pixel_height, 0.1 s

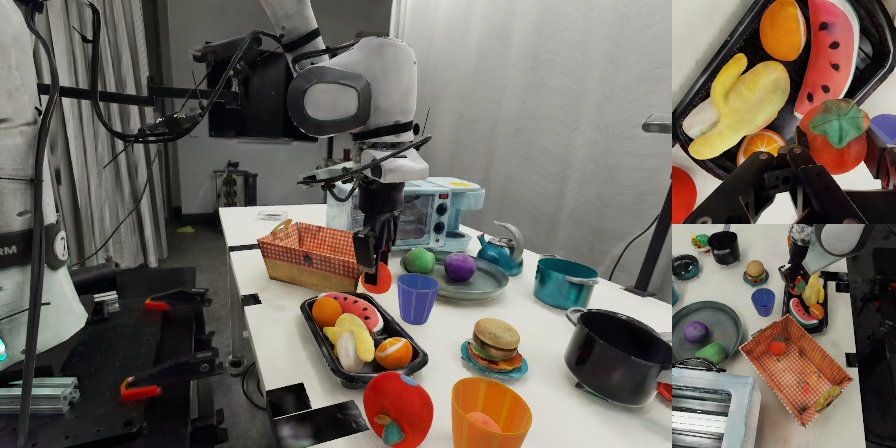R 78 227 528, 4 100 7, 49 -8 87, 42. Camera 349, 1 27 96, 100 -5 0

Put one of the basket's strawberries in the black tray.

R381285107498494505459
